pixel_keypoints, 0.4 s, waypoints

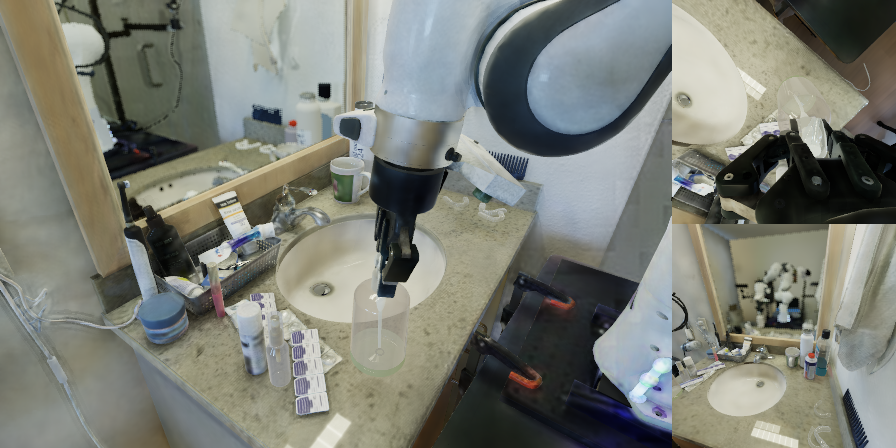R 62 70 491, -9 85 51, 2 51 -86, 30. Camera 500, 0 -86 -51

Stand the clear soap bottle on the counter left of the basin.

R566517449546633429547650479
